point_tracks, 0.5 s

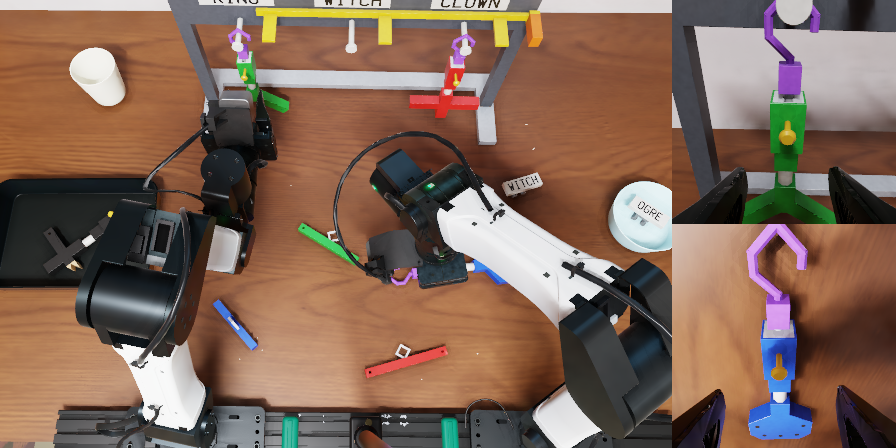R 154 56 851, 18 32 93, -13 -93 35, 56. L -138 -190 855, 3 -93 37, 100 1 -4, 44. Camera 892, 0 -34 -94
0: (436.9, 237.6, 0.740)
1: (442.5, 285.5, 0.838)
2: (433.0, 237.8, 0.864)
10: (238.4, 169.4, 0.811)
11: (266.4, 98.8, 0.853)
12: (224.7, 98.8, 0.856)

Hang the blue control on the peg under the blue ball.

0: (438.2, 244.6, 0.761)
1: (444.3, 291.4, 0.859)
2: (435.2, 243.9, 0.886)
10: (238.4, 169.4, 0.811)
11: (266.5, 98.9, 0.854)
12: (224.5, 98.8, 0.856)
